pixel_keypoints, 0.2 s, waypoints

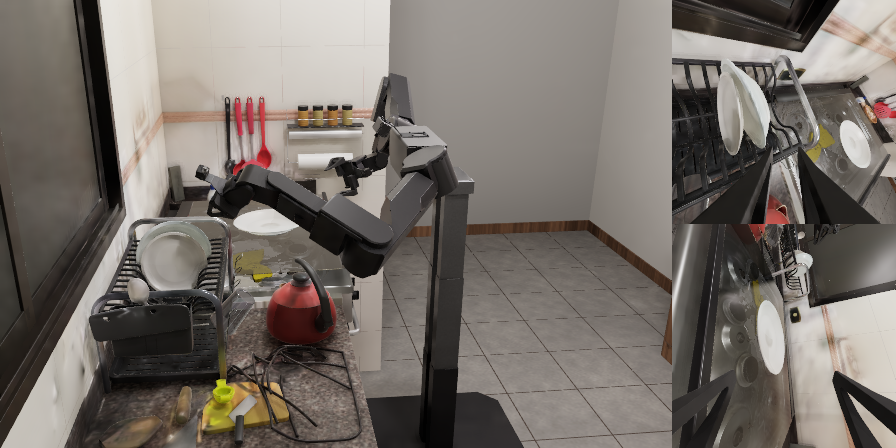R -13 -144 2352, -68 40 -61, -30 -91 -27, 99. L -305 -37 1669, -64 36 68, 26 -73 63, 26. Base. Camera 858, 0 -94 -34

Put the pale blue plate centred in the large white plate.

R519421500501464501491413499 L400456489377472490371497488 B500500500
